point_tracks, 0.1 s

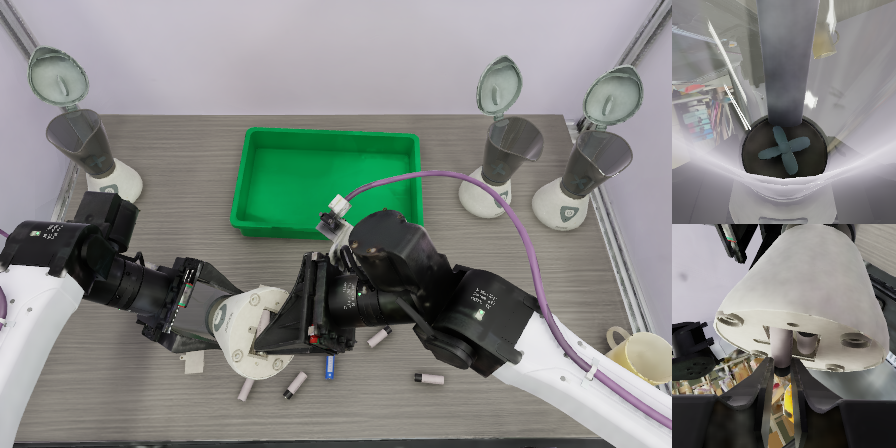R -74 132 544, -88 17 45, 48 41 78, 14. L -140 124 627, 72 37 58, 30 -93 22, 61. Camera 850, 1 -50 -86
0: (366.0, 332.7, 0.490)
1: (262.1, 336.0, 0.531)
2: (279.3, 342.4, 0.558)
10: (142.3, 291.6, 0.557)
11: (240.4, 288.5, 0.636)
12: (218.7, 348.5, 0.618)

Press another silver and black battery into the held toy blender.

0: (360.4, 324.5, 0.492)
1: (264.7, 308.4, 0.547)
2: (274.7, 312.6, 0.563)
10: (141.7, 293.7, 0.557)
11: (234.6, 306.3, 0.630)
12: (223.2, 336.3, 0.622)
